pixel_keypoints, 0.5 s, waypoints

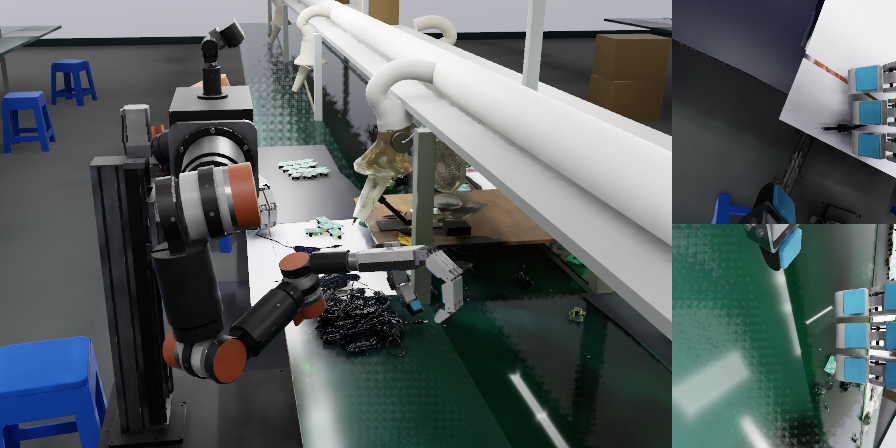R 185 173 1506, 21 97 7, -58 7 81, 52, tips -100 -59 140, -108 -124 141, -83 -143 139, -56 -159 135. L -309 -5 2377, -8 92 40, 90 23 -36, 78, tips -102 55 141, -120 148 144, -93 165 142, -60 172 138. Camera 838, 0 -94 -34

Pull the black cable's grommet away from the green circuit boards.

R579542500605629498578628502i501501500m500501500r500501500 L405445500418503500390491501t500500500i500499500m500501500r500499500
